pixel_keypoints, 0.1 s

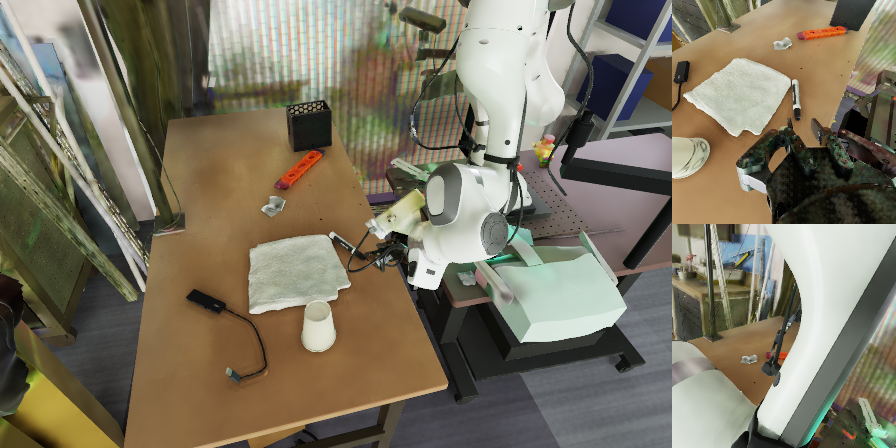R 92 66 955, -50 15 85, 71 -49 50, 38. Camera 764, 0 -73 -69

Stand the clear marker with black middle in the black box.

R563536533525552532539536527
